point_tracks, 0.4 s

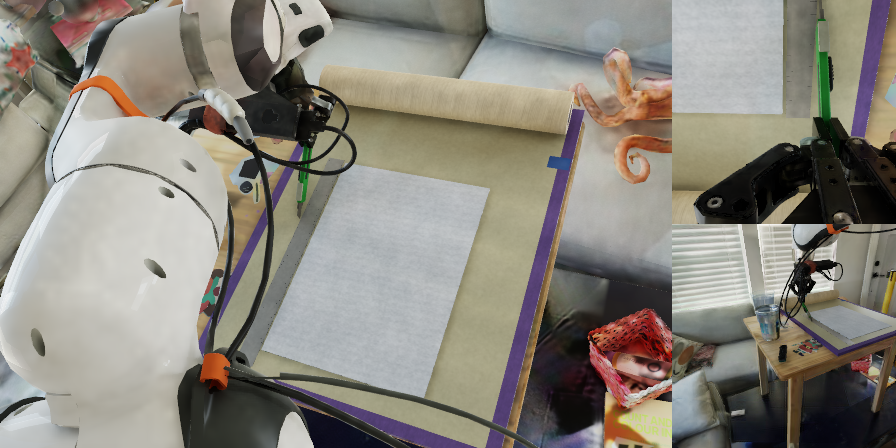R -41 -121 857, 27 45 85, -91 -17 39, 7. Camera 724, -22 -52 -82
0: (275.6, 80.9, 0.755)
1: (315.2, 138.1, 0.852)
2: (297.9, 135.8, 0.862)

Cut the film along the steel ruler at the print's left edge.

0: (281.9, 71.1, 0.762)
1: (317.9, 127.7, 0.861)
2: (305.1, 126.0, 0.869)
